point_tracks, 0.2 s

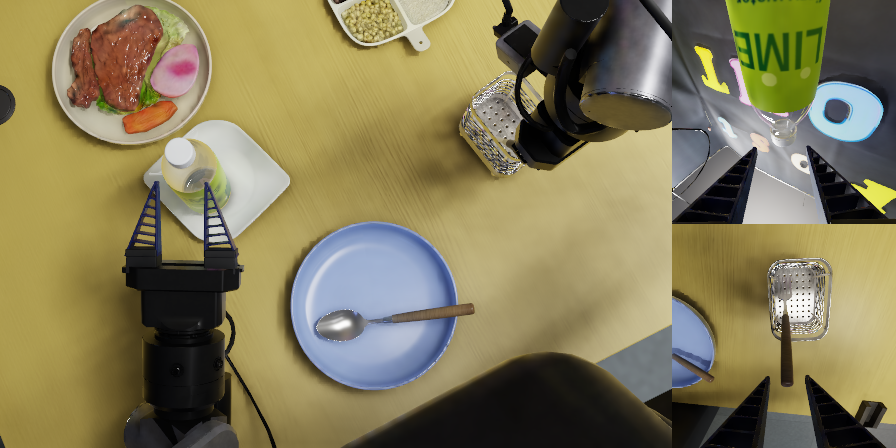R 236 -83 861, -2 15 99, 81 -58 10, 37. L -163 -35 833, 2 -100 -9, -100 -1 -2, 51. Camera 1008, 0 -18 -98
0: (589.2, 117.0, 0.742)
1: (532.0, 163.2, 0.858)
2: (572.7, 133.6, 0.864)
10: (182.4, 302.4, 0.844)
11: (148.5, 189.9, 0.833)
12: (215.8, 190.9, 0.834)

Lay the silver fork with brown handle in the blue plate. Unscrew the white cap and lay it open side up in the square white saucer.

0: (584.9, 122.0, 0.756)
1: (529.7, 167.1, 0.872)
2: (569.0, 138.4, 0.877)
10: (181.4, 290.2, 0.842)
11: (148.0, 177.3, 0.831)
12: (214.4, 178.4, 0.832)
